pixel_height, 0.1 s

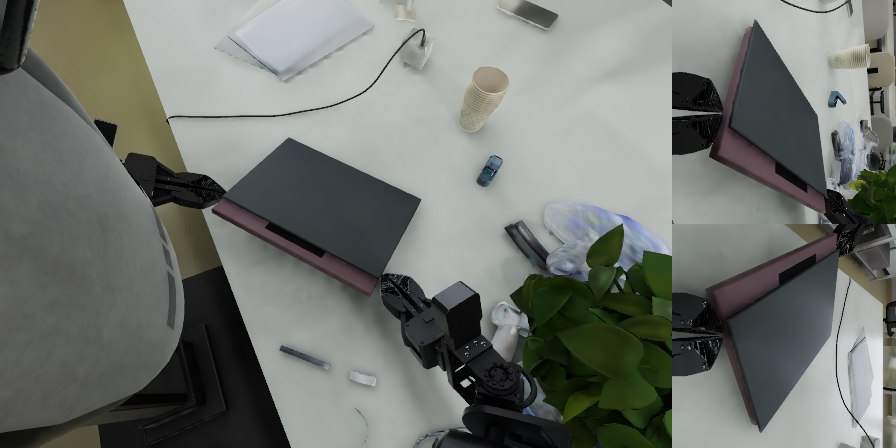R 87 628 173, -40 57 72, 87 0 49, 0. L -215 630 337, 89 46 6, 7 0 -100, 0. Camera 706, 0 92 40, 100 0 0

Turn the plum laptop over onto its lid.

R380268097505497503500 L226190102500501495500
